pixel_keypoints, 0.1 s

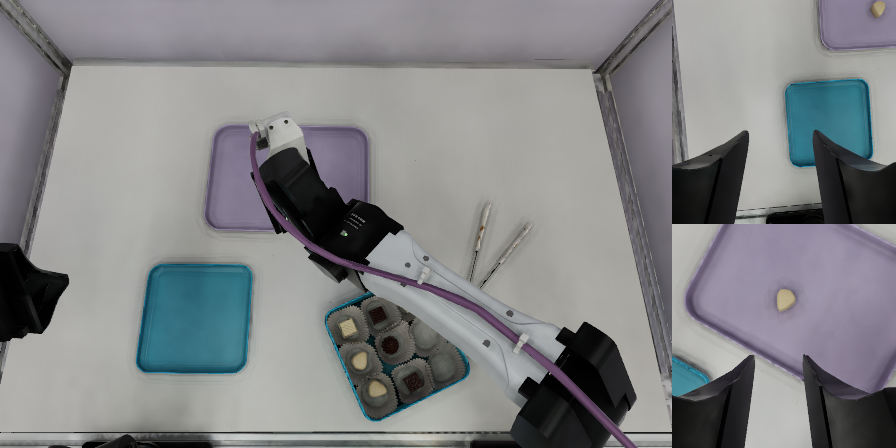R -77 -43 675, -39 -42 82, 88 -43 20, 38. L -343 60 489, 7 -50 86, 100 8 -3, 50. Camera 760, 0 -32 -95

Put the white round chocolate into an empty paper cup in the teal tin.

R468478540425449532458423533 L125700500233583500169575501
